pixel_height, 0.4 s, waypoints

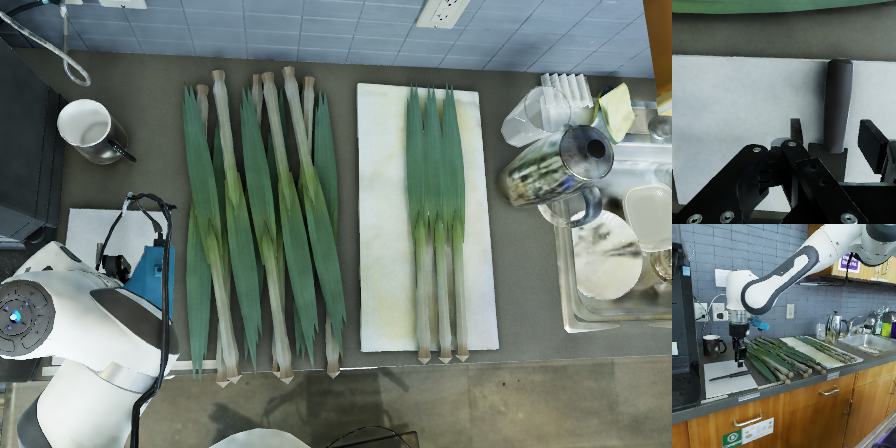R -228 806 14, -1 100 7, 0 7 -100, 46. Camera 998, 14 97 18, 99 -14 0

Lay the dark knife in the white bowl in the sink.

R125305189493500498501
